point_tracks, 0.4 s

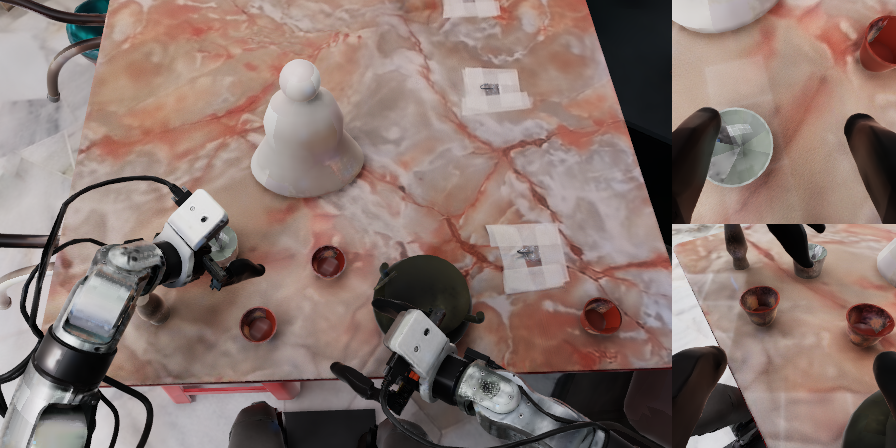R 29 132 618, -77 -28 57, 54 -76 36, 75. L -137 30 703, 49 -10 87, 69 65 -31, 73. Camera 1059, 0 -41 -91
0: (452.5, 382.6, 0.550)
1: (338.8, 370.9, 0.601)
2: (381.3, 303.4, 0.635)
10: (164.7, 261.2, 0.599)
11: (256.0, 270.0, 0.689)
12: (212.1, 223.7, 0.718)

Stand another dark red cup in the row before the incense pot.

0: (481.1, 381.7, 0.545)
1: (364.3, 366.3, 0.597)
2: (408.0, 299.4, 0.630)
10: (175.3, 258.6, 0.601)
11: (266.4, 273.7, 0.688)
12: (225.0, 222.9, 0.720)
